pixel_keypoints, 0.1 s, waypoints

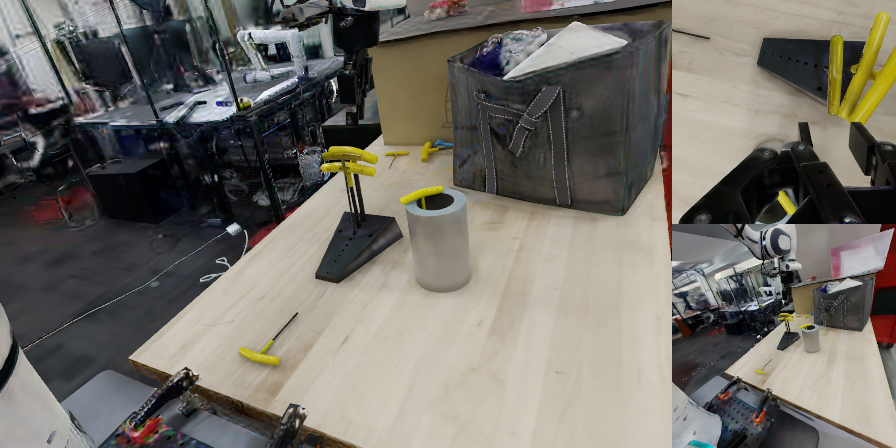R 33 -186 773, 1 85 52, 29 -50 82, 34. Camera 505, -20 -86 -47

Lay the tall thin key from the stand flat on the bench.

R523241522517355524524342518
